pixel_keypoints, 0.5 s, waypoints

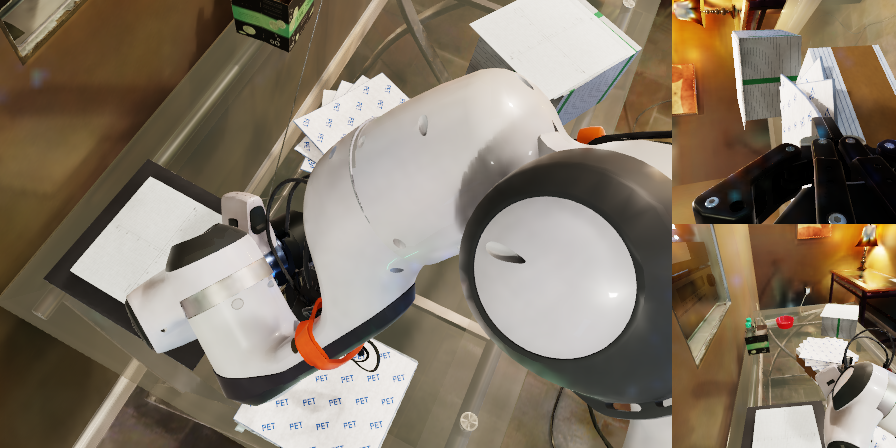R 44 -32 802, 74 -41 53, -24 56 79, 3. Camera 801, 6 -45 -89

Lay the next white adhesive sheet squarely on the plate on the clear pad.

R472473400547412410542426407
